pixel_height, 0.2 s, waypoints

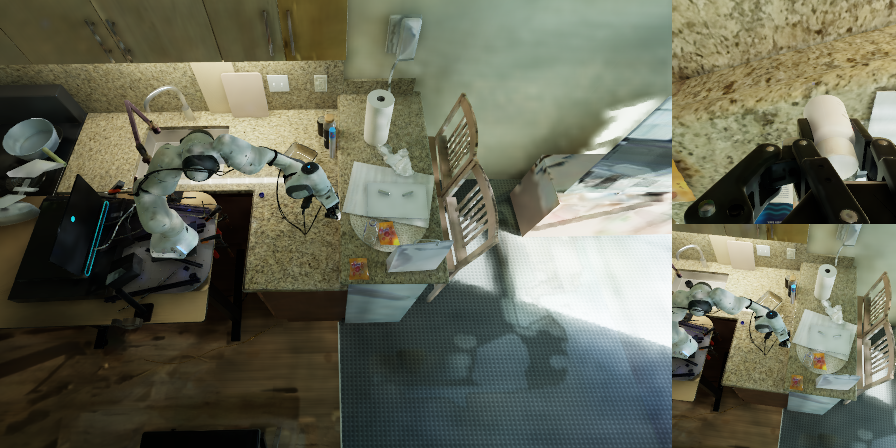R 4 1450 789, 30 95 -9, 26 1 97, 33. Camera 1644, 0 89 45, 100 0 0

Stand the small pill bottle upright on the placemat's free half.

R347218180501506501467
